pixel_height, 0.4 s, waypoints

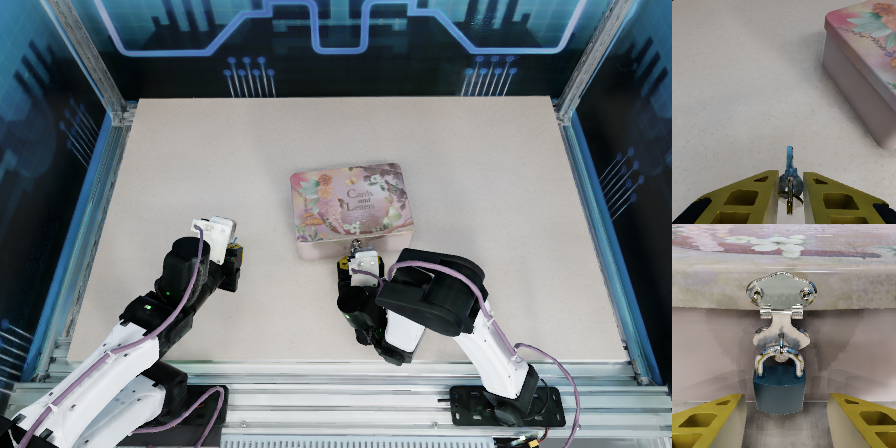R 38 946 462, -10 26 96, 99 -3 11, 41. L -211 833 433, 22 55 81, 96 1 -27, 13. Camera 967, -1 86 50, 100 1 0

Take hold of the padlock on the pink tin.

R355257020501499502499 L230248134500500500487
